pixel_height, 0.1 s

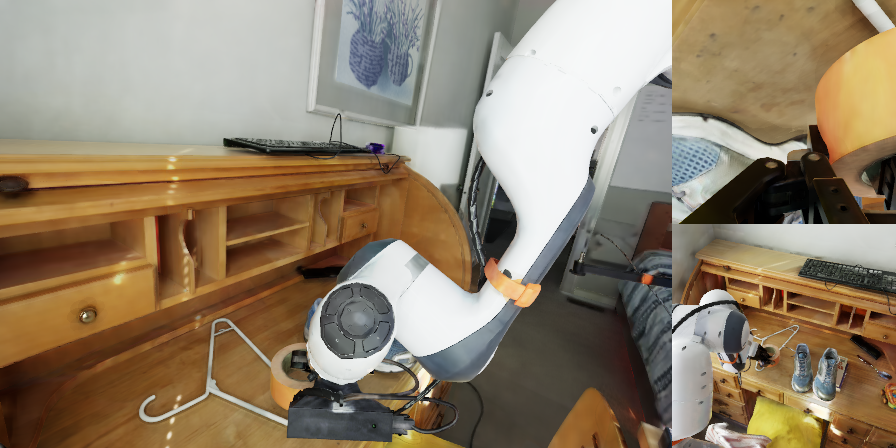R 26 410 499, -2 73 69, -100 -1 -2, 27. Camera 473, 2 26 96, 100 -9 0

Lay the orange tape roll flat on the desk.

R373370062500511502474
